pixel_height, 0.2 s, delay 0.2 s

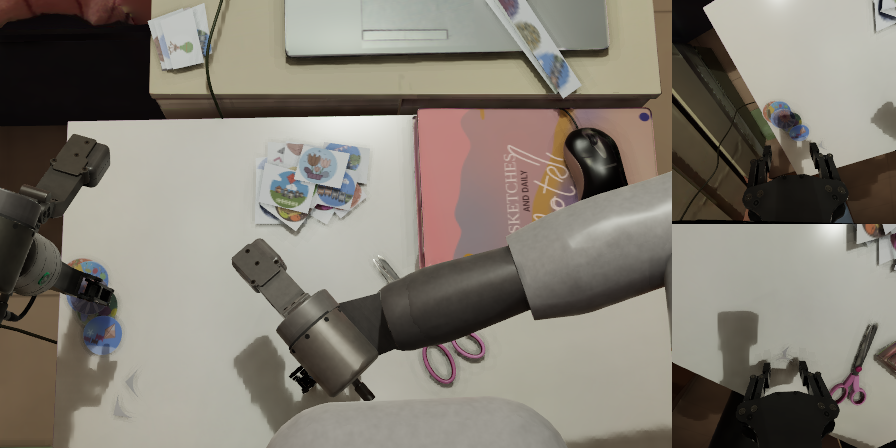R -9 1069 68, -1 100 0, 75 1 67, 42. L -284 995 143, 0 100 0, 95 0 -31, 55. Camera 1098, 0 98 21, 100 0 0

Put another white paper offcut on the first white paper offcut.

R328361017500507500501 L072286104500500500501
